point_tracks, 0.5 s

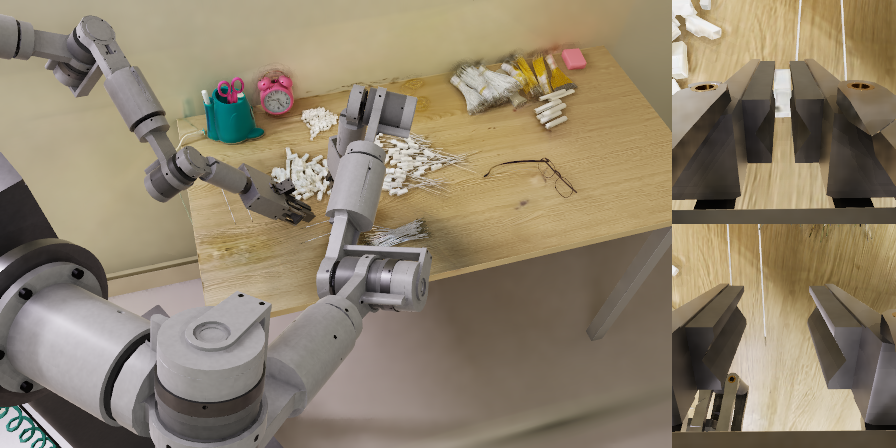R 11 -30 1337, -6 46 88, 38 83 -41, 33. L -67 -25 1434, 54 25 80, 43 74 -52, 7. Camera 1188, 0 -59 -81
0: (345.7, 178.4, 1.231)
1: (336.6, 198.7, 1.348)
2: (346.6, 220.0, 1.326)
10: (271.3, 197.3, 1.338)
11: (308.0, 217.1, 1.427)
12: (302.9, 208.0, 1.441)

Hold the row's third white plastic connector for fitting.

0: (344.0, 180.5, 1.232)
1: (334.8, 200.4, 1.349)
2: (345.1, 222.1, 1.327)
10: (253.6, 222.9, 1.308)
11: (288.1, 244.5, 1.400)
12: (284.6, 237.6, 1.411)
